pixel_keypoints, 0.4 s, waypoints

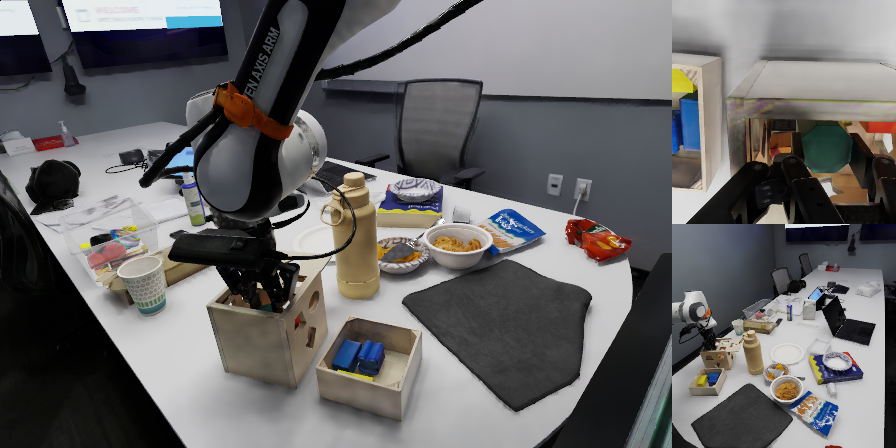R -112 142 635, 12 90 42, -93 -5 36, 37. Camera 495, -9 -90 -42

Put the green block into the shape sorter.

R427531563440623573430619550
